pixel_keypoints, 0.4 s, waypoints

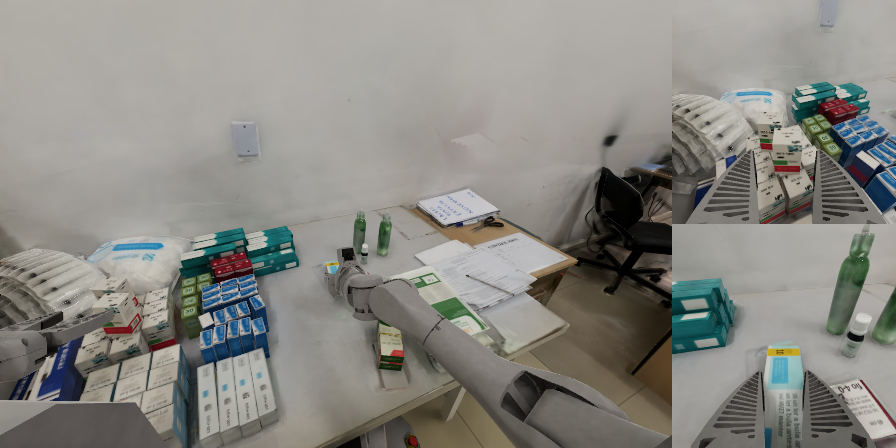R 0 165 883, -19 6 98, 98 -9 20, 55. L -470 172 500, -8 1 100, 100 -1 8, 79. Base. Camera 613, 2 -86 -51

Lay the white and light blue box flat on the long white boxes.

R506576481489571484508567482 L167686472274639480212644478 B500500500
